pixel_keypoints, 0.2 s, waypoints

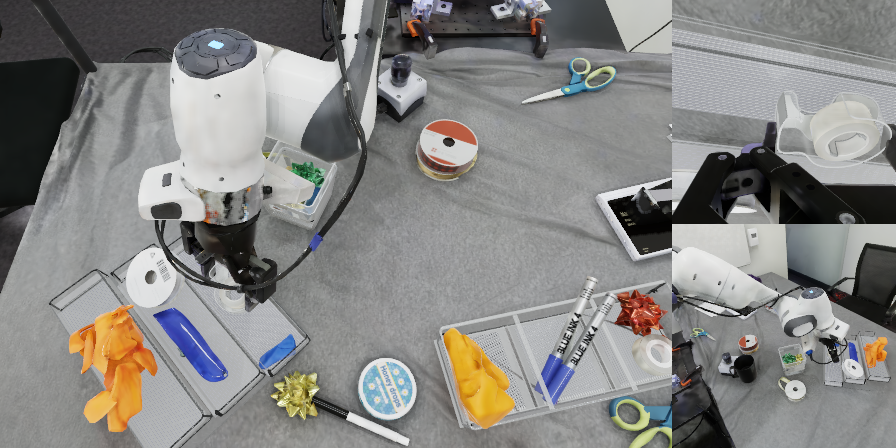R -149 94 607, -13 71 69, 82 47 -32, 77. Camera 634, -2 -46 -89

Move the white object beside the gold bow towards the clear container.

R391522511379593499409624521
